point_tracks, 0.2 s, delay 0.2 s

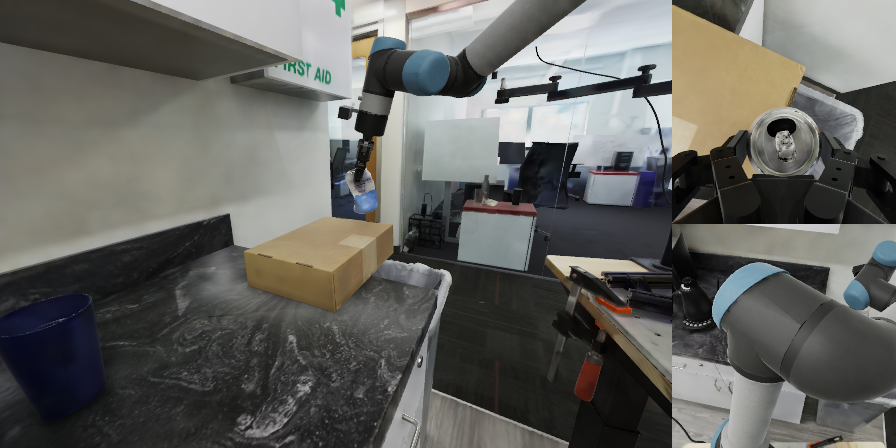R 61 -131 723, -19 87 45, 15 -42 89, 62. Camera 287, -3 -96 -28
0: (369.9, 127.8, 0.670)
1: (357.7, 179.0, 0.686)
2: (360.0, 170.7, 0.760)

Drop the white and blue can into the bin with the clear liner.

0: (403.6, 127.1, 0.731)
1: (394.2, 174.6, 0.749)
2: (393.3, 167.2, 0.822)
